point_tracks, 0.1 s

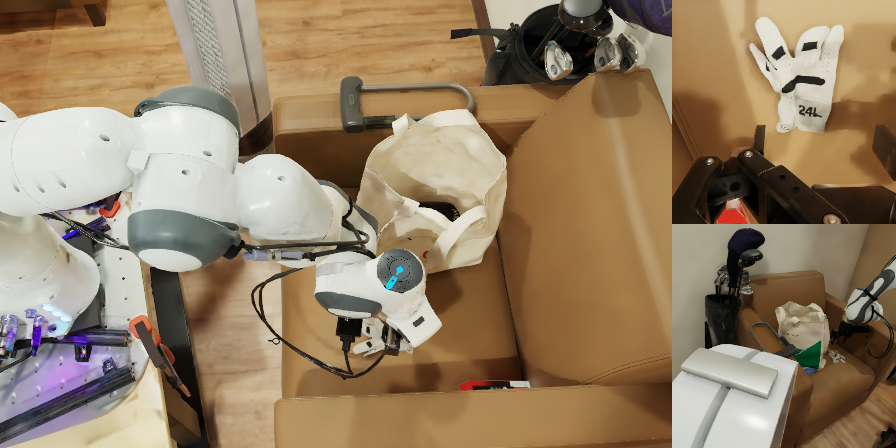R 119 202 1283, 6 38 92, 17 -91 37, 78. Camera 1112, -1 -46 -89
0: (396.8, 309.3, 1.172)
1: (391.9, 349.0, 1.265)
2: (398.3, 301.5, 1.301)

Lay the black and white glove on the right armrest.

0: (395.0, 313.0, 1.194)
1: (388.9, 351.5, 1.287)
2: (397.6, 305.0, 1.323)
